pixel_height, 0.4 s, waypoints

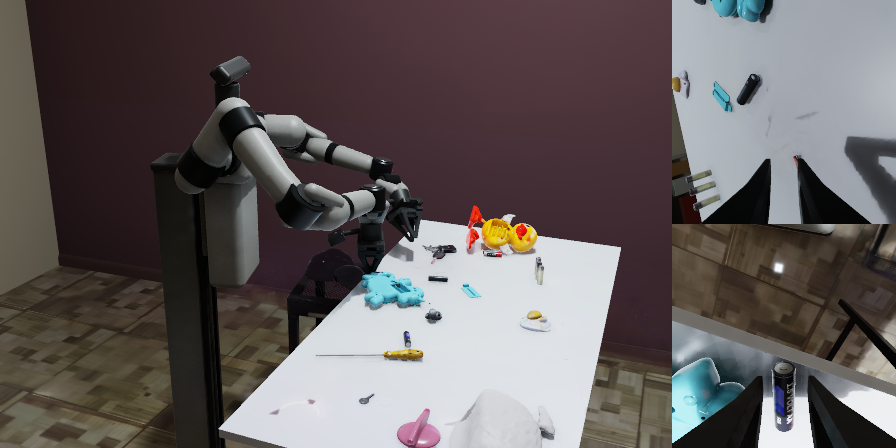R 89 788 1813, 0 100 0, 2 0 100, 28. L 205 735 1920, 23 65 -73, -43 74 52, 17. Base. Camera 807, 0 34 94, 100 0 0

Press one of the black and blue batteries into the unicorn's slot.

R370273011500499502499 L412236072499499500501 B500500500
